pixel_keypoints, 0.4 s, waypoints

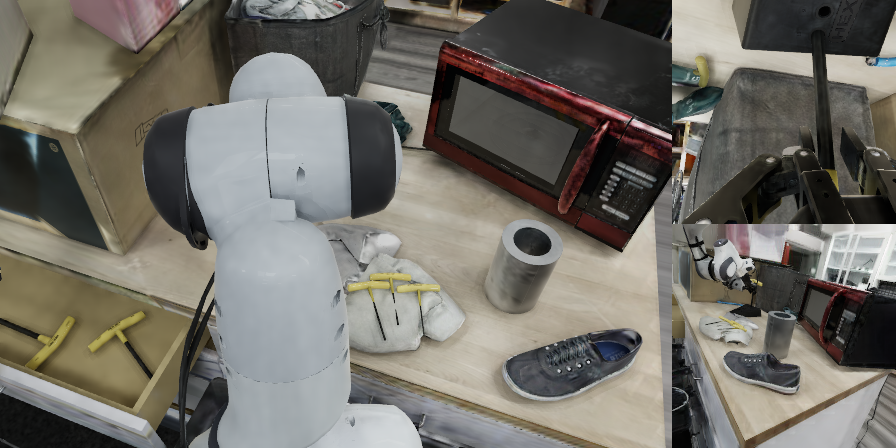R -95 -181 1102, -7 -15 99, -100 7 -6, 27. Camera 854, -1 -66 -76

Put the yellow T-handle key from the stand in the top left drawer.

R454369497468371498443373497
